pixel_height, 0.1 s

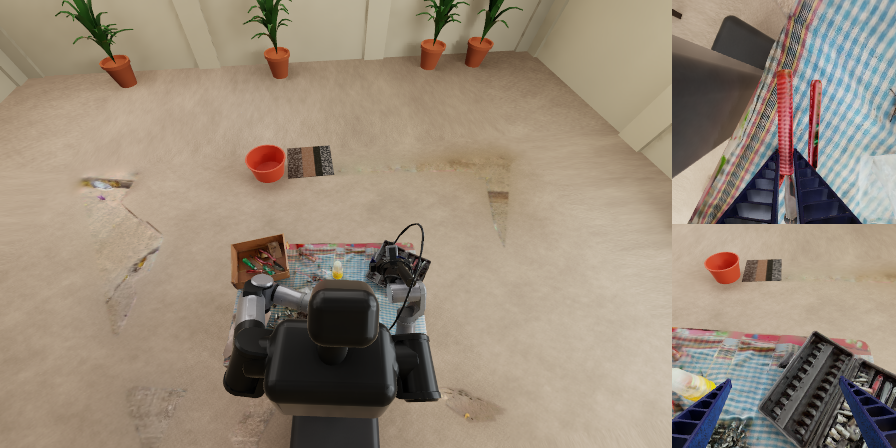R 219 1061 536, -11 57 82, 99 0 13, 103. L -49 1231 213, -16 96 -23, -50 12 86, 15. Camera 1308, 0 83 56, 100 0 0

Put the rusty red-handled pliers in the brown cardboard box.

L323343079500500500485
